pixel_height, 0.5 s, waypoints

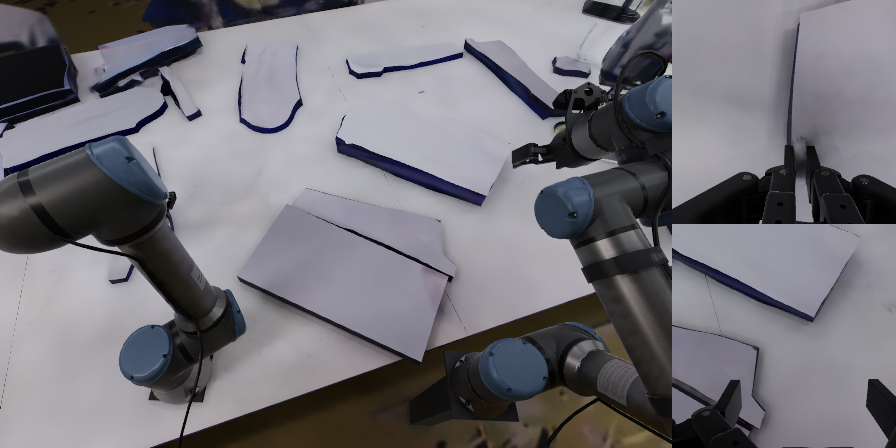R 428 571 526, 0 88 47, 100 2 -2, 88. L -568 946 656, 0 100 1, -92 0 -40, 9. Camera 985, -1 84 55, 100 1 0

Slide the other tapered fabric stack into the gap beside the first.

L182211039499572500491
